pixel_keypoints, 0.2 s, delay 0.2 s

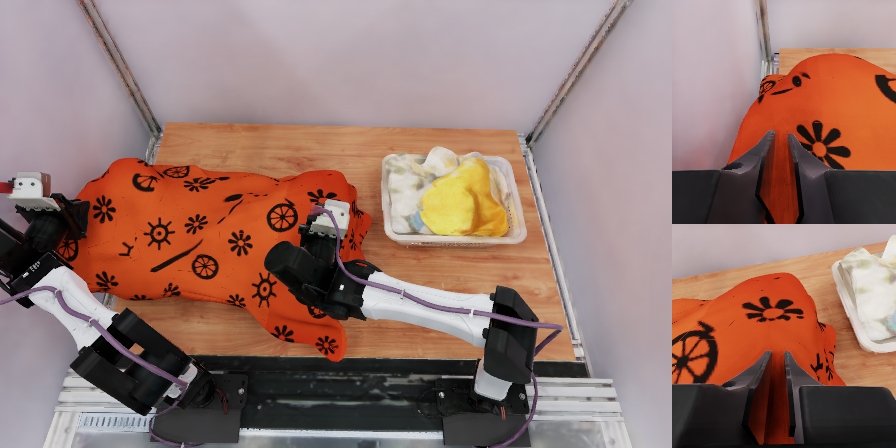R -26 -1 837, 10 -76 65, 98 17 5, 13. L -516 -42 833, 1 -76 65, 100 1 0, 13. Camera 985, 2 -48 -88

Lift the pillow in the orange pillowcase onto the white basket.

R486536356486451363497455366 L189496364225414366213413364
